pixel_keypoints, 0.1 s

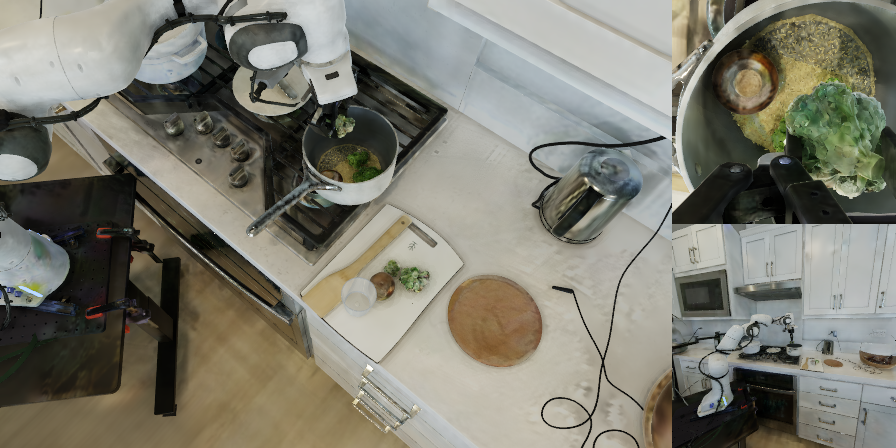R 3 -196 949, 11 41 90, 50 -81 31, 41. Camera 955, 0 -45 -90

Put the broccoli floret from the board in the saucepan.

R500302539500366542507356528
